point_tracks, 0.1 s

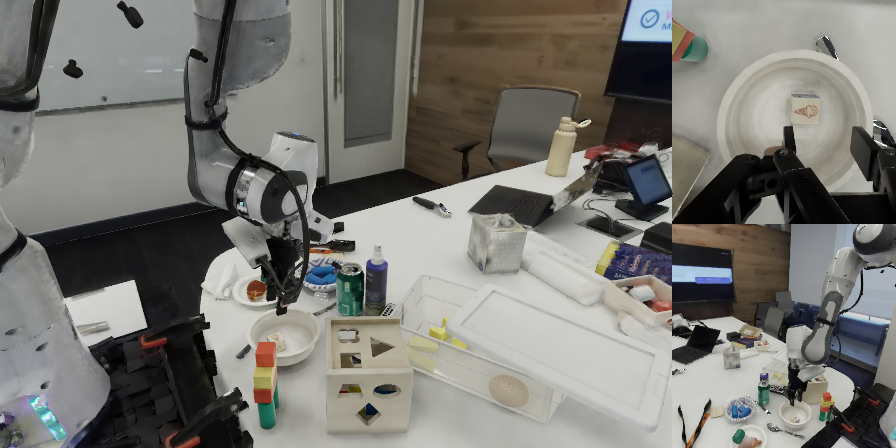R -121 161 829, -16 90 41, -54 -43 73, 45. Camera 636, -1 -90 -44
0: (282.7, 251.7, 0.780)
1: (283.4, 312.6, 0.805)
2: (269.5, 294.4, 0.853)

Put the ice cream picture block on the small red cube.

0: (282.8, 260.8, 0.793)
1: (283.9, 320.7, 0.817)
2: (270.0, 302.6, 0.864)
